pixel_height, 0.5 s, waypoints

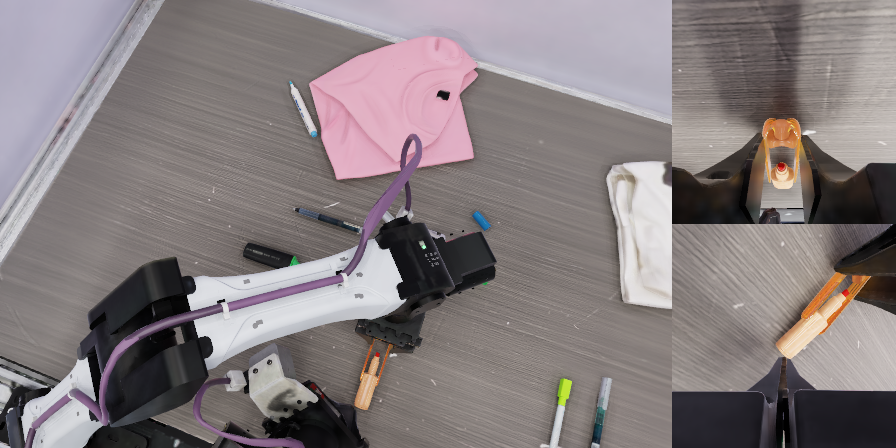R 8 695 5, 17 76 63, 77 -50 40, 0. L 61 719 98, 1 100 1, 94 -1 -34, 25. Camera 740, 0 94 34, 100 1 0

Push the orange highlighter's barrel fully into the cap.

R346419028503503500500 L379337014501500501475
